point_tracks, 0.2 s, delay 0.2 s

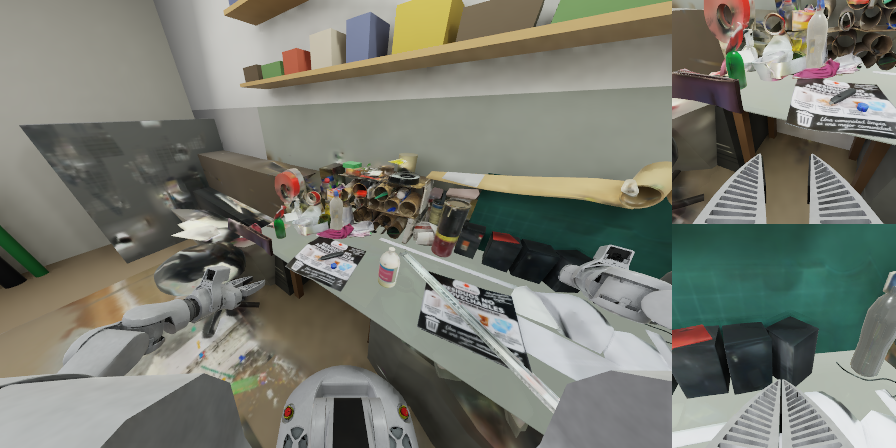R 774 162 609, 65 9 75, 68 36 -64, 0. L -306 219 717, 29 0 96, 95 15 -29, 50. Base. Camera 651, -2 -86 -51
0: (588.2, 278.5, 0.519)
1: (570.4, 272.3, 0.615)
2: (579.6, 275.6, 0.603)
10: (229.7, 292.3, 0.603)
11: (263.4, 283.7, 0.707)
12: (248.3, 279.3, 0.727)
base: (0.000, 0.000, 0.000)

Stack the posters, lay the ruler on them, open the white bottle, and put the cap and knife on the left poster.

0: (584.2, 279.6, 0.538)
1: (567.5, 273.5, 0.634)
2: (576.4, 276.7, 0.621)
10: (229.7, 292.3, 0.603)
11: (263.5, 283.8, 0.707)
12: (248.4, 279.3, 0.728)
base: (0.000, 0.000, -0.001)
